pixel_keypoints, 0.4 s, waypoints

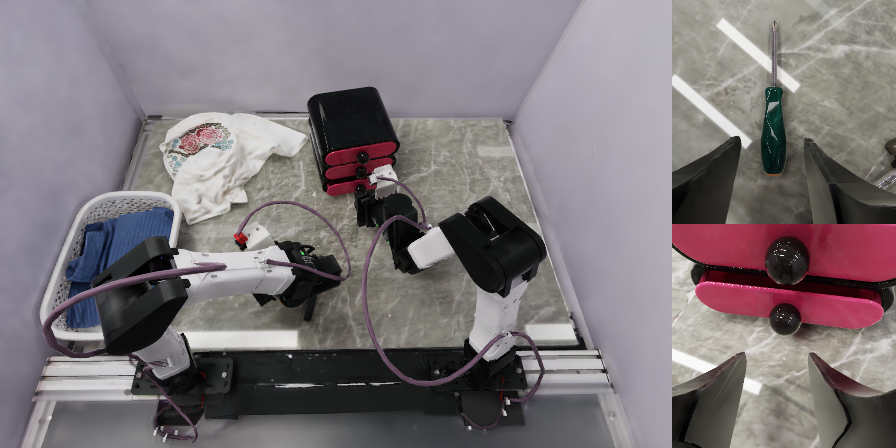R 80 -61 964, -35 -64 68, 93 -33 17, 54. L -157 118 837, -53 -16 83, 74 -57 36, 52. Camera 860, 2 -50 -86

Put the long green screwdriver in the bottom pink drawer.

R547515519514474514543461515 L453606500444563501415596498
